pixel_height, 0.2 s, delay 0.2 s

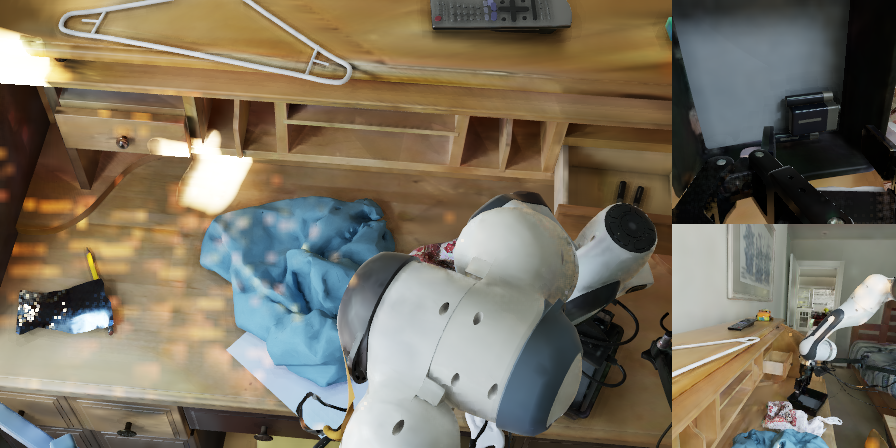R 329 1288 686, -8 99 15, -85 -14 51, 63. Camera 1352, 0 83 56, 100 0 0

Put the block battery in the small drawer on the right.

R544324035500500500499
